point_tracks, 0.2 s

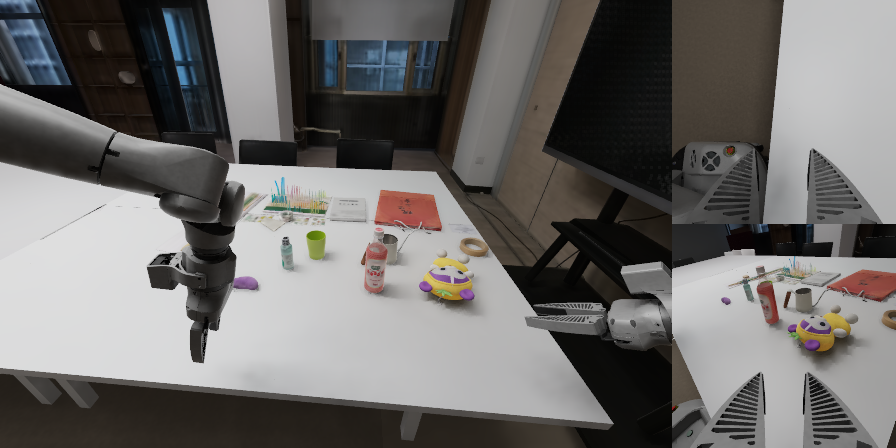R 434 196 581, -59 21 78, 75 -20 63, 53. L -271 245 569, -24 84 48, 0 -50 87, 67. Base. Camera 618, 1 -87 -50
0: (616.7, 318.9, 0.487)
1: (533.4, 322.7, 0.558)
2: (543.1, 308.8, 0.603)
10: (207.8, 300.2, 0.511)
11: (214.9, 323.7, 0.607)
12: (197.7, 360.0, 0.531)
base: (0.000, 0.000, 0.000)

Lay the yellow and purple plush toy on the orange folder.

0: (616.7, 318.8, 0.487)
1: (533.3, 322.9, 0.558)
2: (543.2, 308.7, 0.604)
10: (207.8, 300.3, 0.511)
11: (214.9, 323.8, 0.607)
12: (197.7, 360.3, 0.530)
base: (0.010, 0.000, 0.001)
